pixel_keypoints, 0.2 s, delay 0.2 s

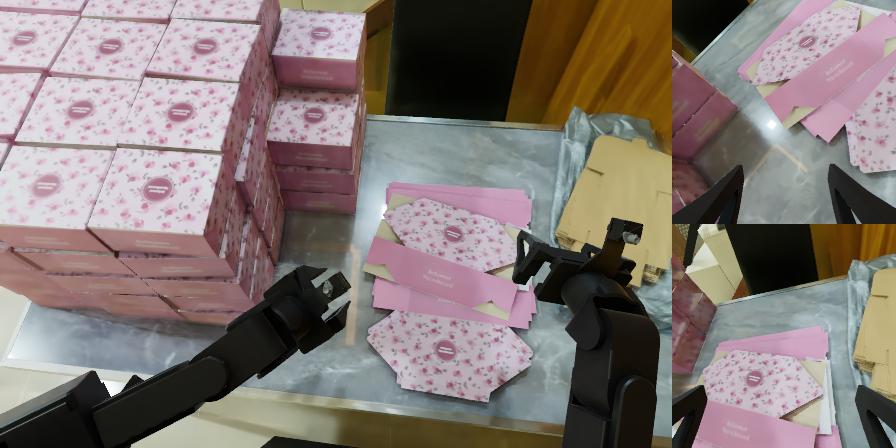R 311 30 669, -2 -57 82, 97 18 15, 99. L -6 98 710, 55 -28 79, 58 81 -11, 57. Camera 834, -6 -47 -88

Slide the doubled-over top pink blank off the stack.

R757621500680520500755542500 L447651505513632503482565505
